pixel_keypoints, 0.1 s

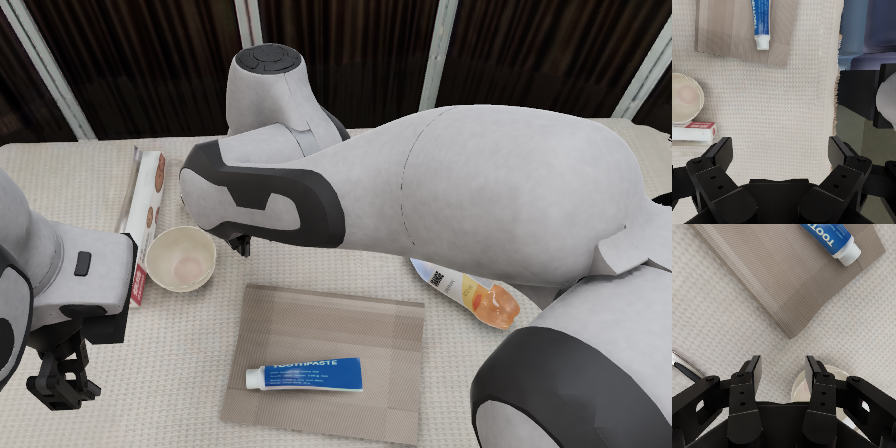R -120 22 835, -15 60 79, -72 48 -50, 40. L -252 131 583, 1 52 85, 5 85 -52, 85. Camera 878, 0 -51 -86

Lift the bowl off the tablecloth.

R405435543422497538387524540
